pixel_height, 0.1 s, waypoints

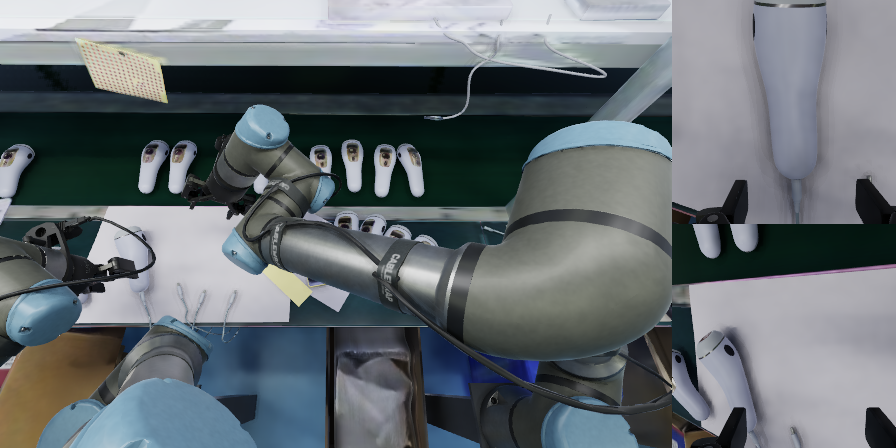R -287 593 358, -57 82 0, 82 57 0, 77. L -492 660 209, 3 98 22, 92 -11 39, 73. Camera 757, 1 88 48, 100 -1 0

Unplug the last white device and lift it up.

R211211163500500500501 L128291082499496497499
